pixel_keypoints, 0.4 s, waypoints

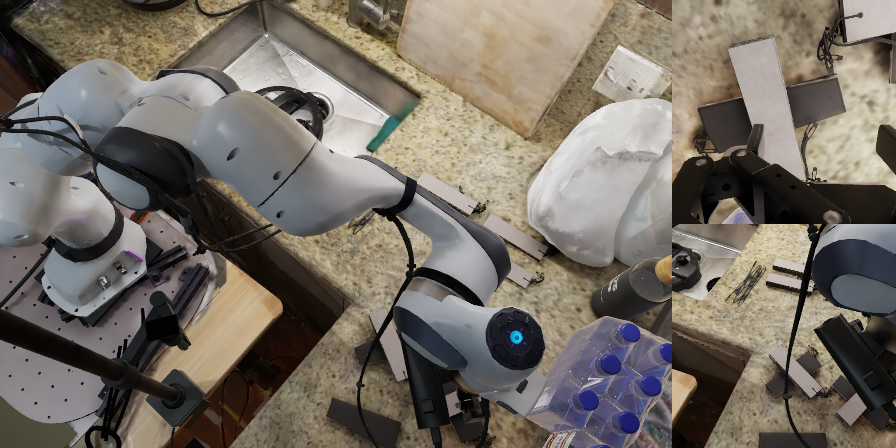R 203 263 913, 1 40 92, -15 -91 40, 79. Camera 1157, 0 -41 -91

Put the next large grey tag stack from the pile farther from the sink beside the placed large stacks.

R619763463618820468590732467
